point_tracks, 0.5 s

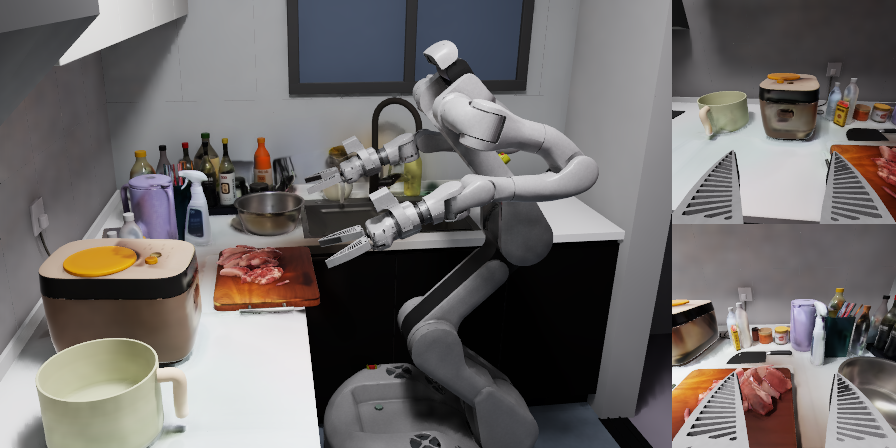R -87 -125 2126, -93 36 2, -10 -32 94, 119. L -23 69 1615, -92 38 0, -15 -34 93, 119. Base. Camera 855, 0 -94 -34
0: (343.8, 171.6, 2.124)
1: (310.6, 191.0, 2.061)
2: (307.8, 179.5, 2.192)
10: (371.7, 233.6, 1.616)
11: (322.9, 241.9, 1.680)
12: (330.4, 263.6, 1.551)
base: (0.000, 0.000, 0.000)

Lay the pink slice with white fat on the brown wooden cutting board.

0: (343.9, 171.6, 2.124)
1: (310.7, 191.0, 2.061)
2: (307.8, 179.5, 2.192)
base: (0.024, 0.000, 0.000)
